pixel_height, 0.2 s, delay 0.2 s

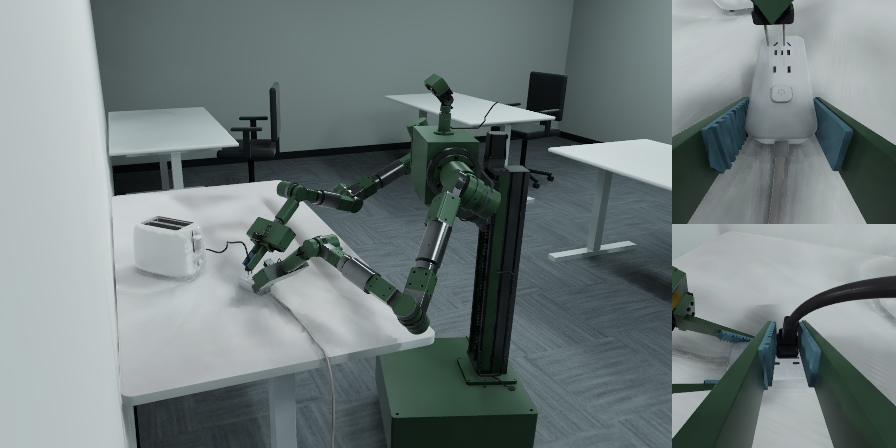R -268 746 1685, -53 63 -57, -72 2 69, 20. L -226 802 1647, -55 65 53, 69 0 72, 49. Base. Head 0 38. Camera 826, 0 34 94, 100 0 0

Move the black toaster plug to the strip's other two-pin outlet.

R249264075504500507480 L263285024500500500488 B500500500
